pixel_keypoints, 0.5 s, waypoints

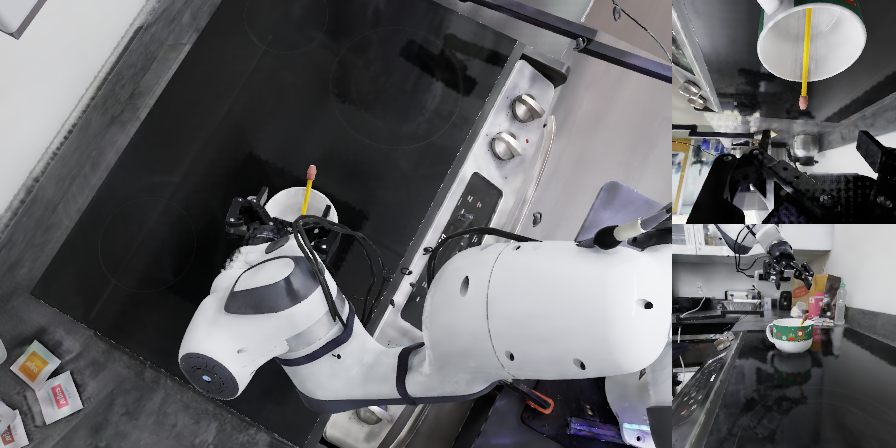R -56 -32 1006, 22 -55 81, -96 -28 7, 88. Camera 1152, 0 -26 -97

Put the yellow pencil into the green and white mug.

R435538496495480496426450496
